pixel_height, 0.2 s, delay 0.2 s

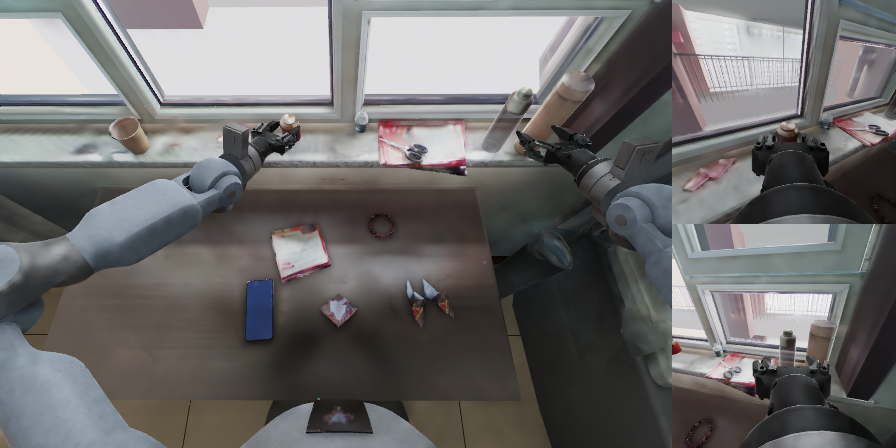R 442 573 499, -17 38 91, 98 0 18, 81. L -125 660 594, 38 39 84, 91 0 -42, 50. Camera 906, 0 91 43, 100 1 0

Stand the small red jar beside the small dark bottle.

R535130333500500500499 L308123244500503499489
